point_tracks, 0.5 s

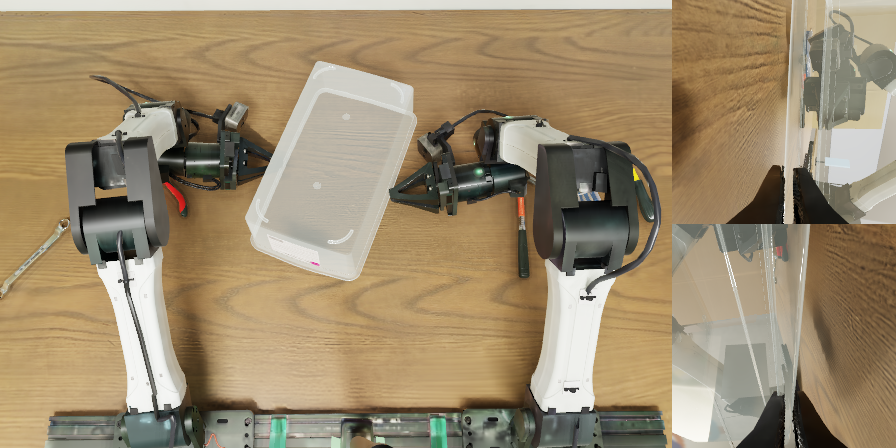R 98 -47 899, -98 17 10, 16 38 91, 6. L -100 -99 931, 98 2 19, 19 -28 -94, 6. Camera 898, 0 -32 -95
0: (472.6, 181.0, 0.887)
1: (396.7, 191.0, 0.887)
2: (397.7, 198.0, 0.911)
10: (201.3, 160.8, 0.908)
11: (276.4, 161.0, 0.918)
12: (275.1, 167.1, 0.943)

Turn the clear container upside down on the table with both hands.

0: (470.5, 179.1, 0.894)
1: (395.4, 191.0, 0.898)
2: (396.4, 196.3, 0.917)
10: (200.6, 160.7, 0.906)
11: (276.3, 157.9, 0.907)
12: (274.3, 168.2, 0.948)
